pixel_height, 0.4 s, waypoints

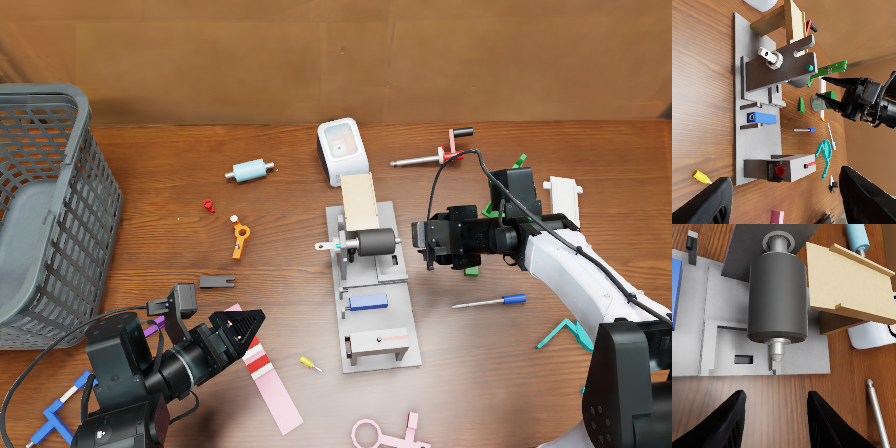R 148 738 373, -64 70 33, -6 -47 88, 37. L -137 663 196, 63 45 63, 54 -84 5, 60. Camera 866, -1 88 48, 100 1 0

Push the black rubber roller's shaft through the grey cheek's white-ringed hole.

R420239120506500501495 L247325203500500500499
